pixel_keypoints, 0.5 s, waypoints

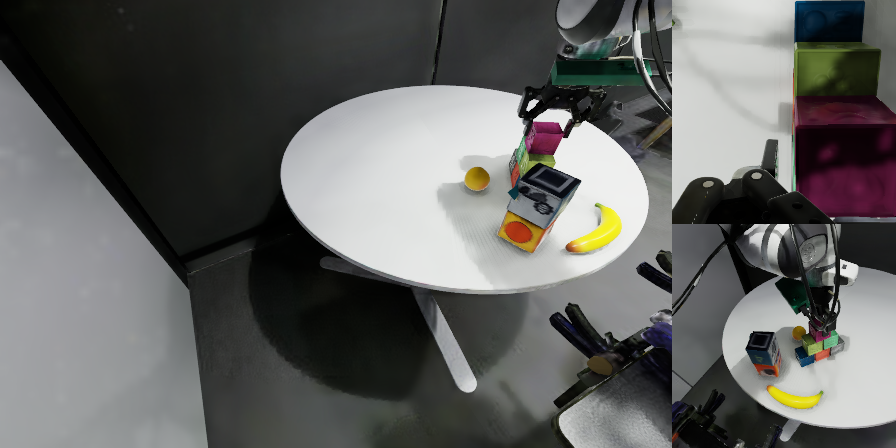R 474 -203 676, 9 70 71, -96 -14 26, 76. Camera 524, -8 -70 -71

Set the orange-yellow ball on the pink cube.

R741246441740339448689336449
